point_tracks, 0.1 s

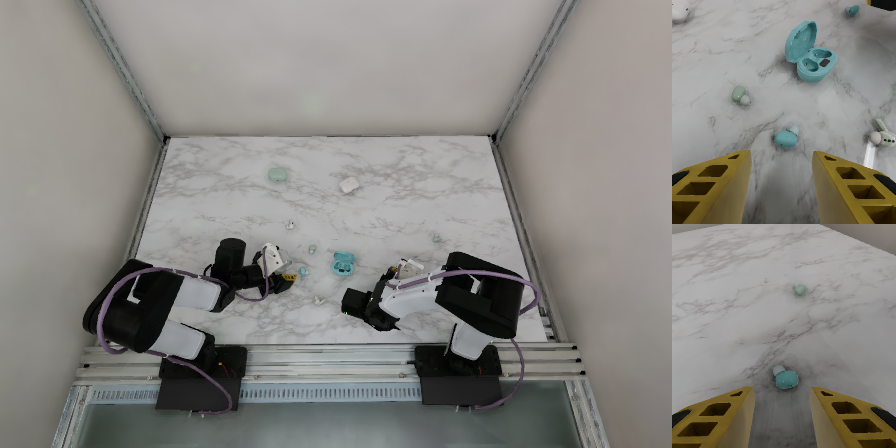R 186 137 970, 43 -40 81, 86 44 -24, 39. L -121 122 981, 78 -7 62, 43 78 -45, 41. Camera 951, 1 -51 -86
0: (392.4, 301.9, 0.873)
1: (396.4, 270.6, 0.977)
2: (416.6, 281.2, 0.963)
10: (248.9, 276.9, 0.907)
11: (294.9, 279.6, 0.968)
12: (286.4, 260.4, 0.995)

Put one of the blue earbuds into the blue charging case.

0: (392.4, 301.9, 0.873)
1: (396.2, 270.5, 0.977)
2: (416.8, 281.3, 0.963)
10: (251.3, 277.7, 0.911)
11: (296.8, 280.0, 0.973)
12: (288.1, 261.0, 1.001)
